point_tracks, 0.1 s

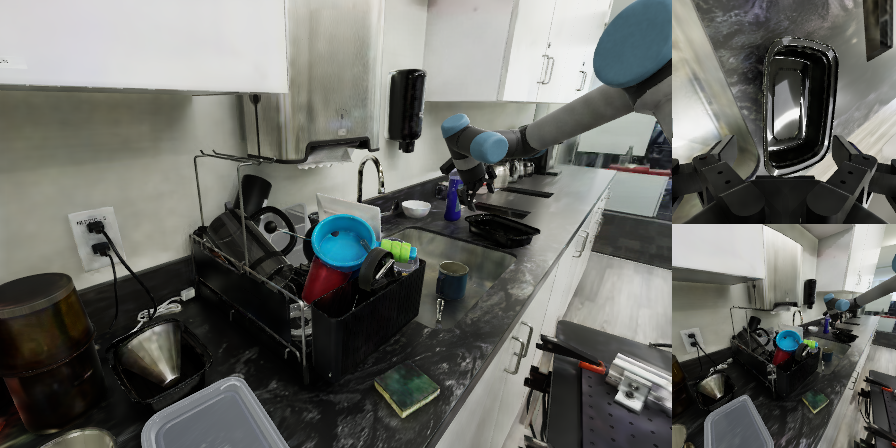R 475 -77 1052, 50 69 51, 74 -66 16, 84. Camera 588, 0 -94 -34
0: (471.6, 171.4, 0.991)
1: (471.5, 210.6, 1.044)
2: (492.9, 189.9, 1.061)

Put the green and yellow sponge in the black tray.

0: (473.8, 161.9, 0.982)
1: (470.9, 202.6, 1.033)
2: (493.3, 183.6, 1.053)
